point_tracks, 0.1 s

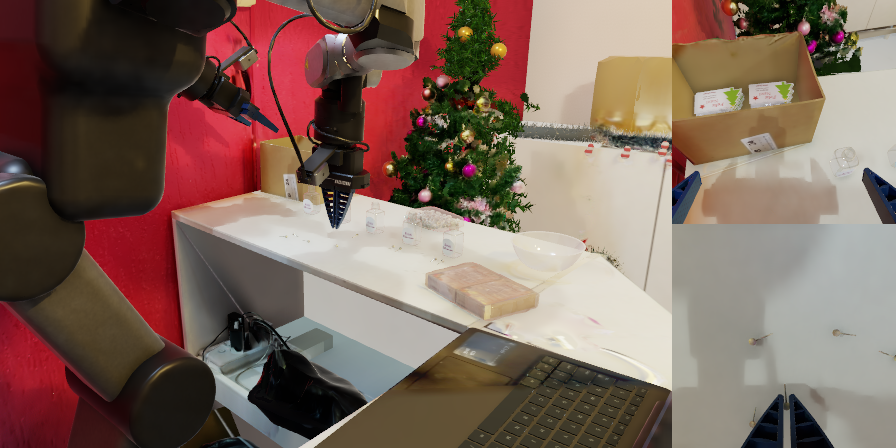R 0 -5 1135, -3 94 35, -87 -20 45, 4. L -160 -205 1274, 64 39 66, 62 24 -75, 101. Camera 383, 0 -95 -31
0: (338.4, 158.2, 1.093)
1: (341.8, 222.4, 1.130)
2: (330.7, 220.0, 1.140)
10: (214.5, 95.0, 1.195)
11: (274.9, 129.2, 1.229)
12: (244.3, 122.2, 1.319)

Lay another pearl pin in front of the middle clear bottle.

0: (364.7, 161.9, 1.095)
1: (362.6, 225.1, 1.137)
2: (354.4, 221.7, 1.148)
